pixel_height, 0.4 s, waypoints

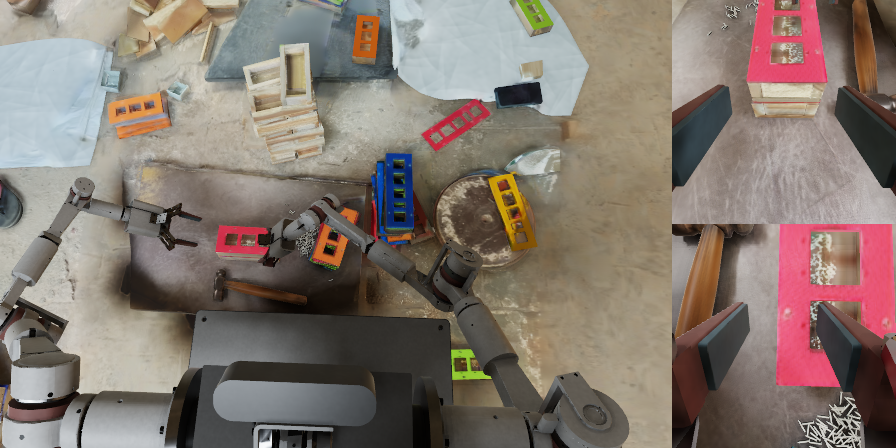R -216 1352 418, -47 88 2, 5 0 100, 46. L -402 1325 469, 80 60 -4, -5 0 -100, 69. Camera 1443, -1 94 35, 100 1 0

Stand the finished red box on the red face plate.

R272245145501501500502 L197232118500500500501
